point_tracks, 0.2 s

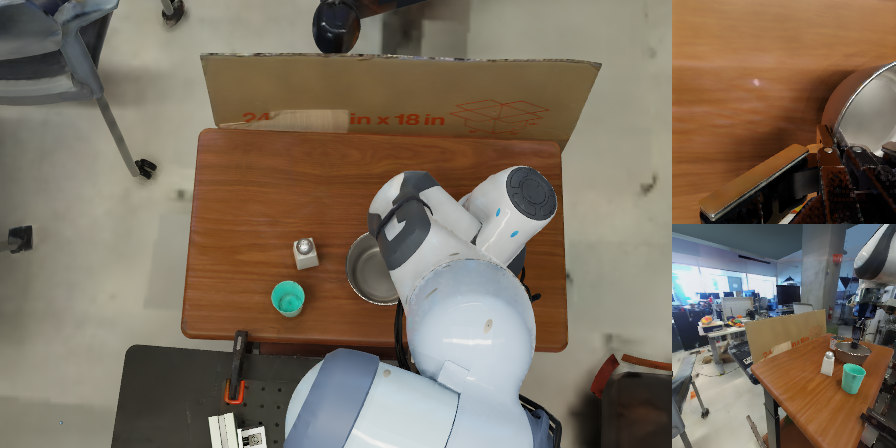R 128 65 1271, -28 29 91, -96 -3 -28, 4. Camera 1291, 0 -28 -96
0: (452.7, 245.1, 1.161)
1: (427.7, 266.6, 1.274)
2: (413.3, 266.4, 1.267)

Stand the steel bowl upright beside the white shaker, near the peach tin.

0: (451.0, 246.1, 1.170)
1: (425.9, 266.7, 1.283)
2: (413.7, 266.6, 1.278)
